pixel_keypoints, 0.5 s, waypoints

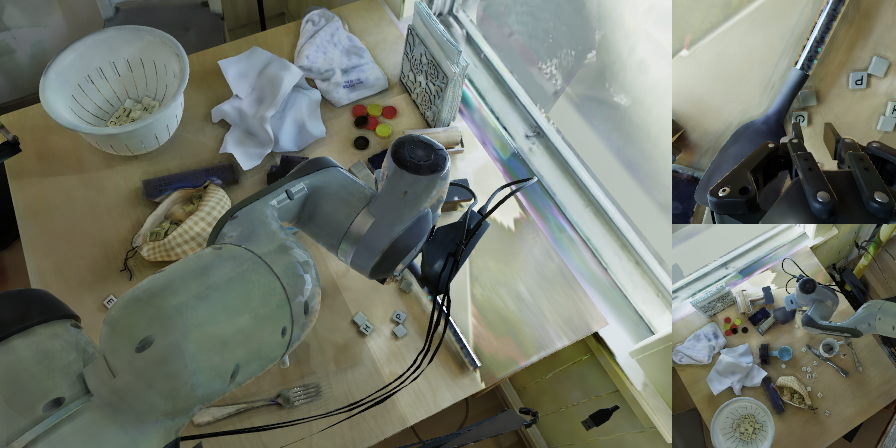R 104 77 917, 2 46 89, -58 72 -37, 29. Camera 897, 1 -45 -89

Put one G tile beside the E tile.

R565530528563558524550586526
